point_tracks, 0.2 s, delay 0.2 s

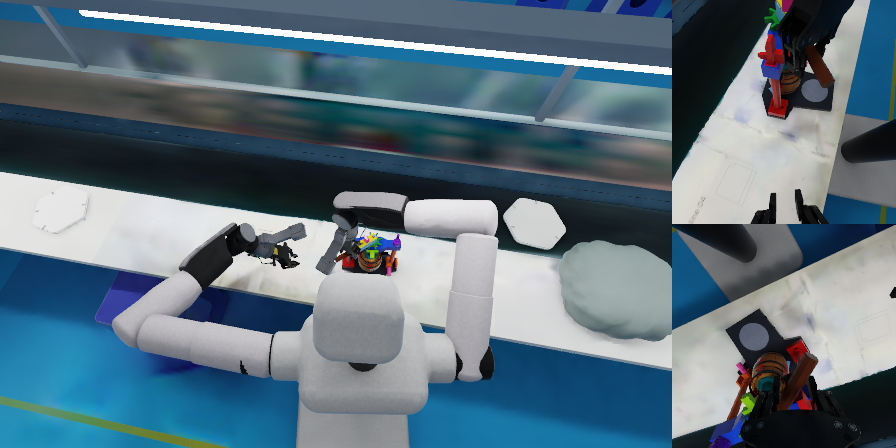R 36 96 1177, 3 48 88, -82 -49 29, 33. L -140 122 1225, 51 30 81, 21 86 -46, 23. Camera 1297, -2 -47 -88
0: (347.0, 237.0, 1.072)
1: (353.8, 257.5, 1.169)
2: (340.3, 249.1, 1.185)
10: (272.2, 251.0, 1.128)
11: (296.0, 265.3, 1.215)
12: (294.0, 253.9, 1.235)

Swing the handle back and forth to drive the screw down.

0: (350.1, 240.6, 1.067)
1: (356.9, 260.1, 1.166)
2: (342.7, 252.9, 1.179)
10: (272.2, 251.0, 1.128)
11: (296.1, 265.3, 1.215)
12: (294.1, 253.8, 1.235)
